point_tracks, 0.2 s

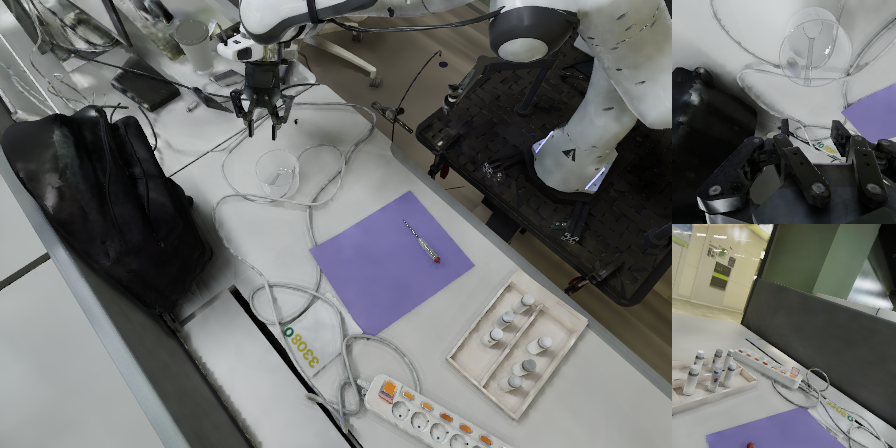R -166 -205 979, -9 83 55, 99 13 -4, 50. Camera 983, -1 -46 -89
0: (262.5, 80.4, 0.912)
1: (247.8, 132.0, 0.980)
2: (278.0, 135.7, 0.977)

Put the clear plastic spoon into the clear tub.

0: (266.6, 82.3, 0.914)
1: (253.6, 133.8, 0.984)
2: (283.5, 137.0, 0.978)
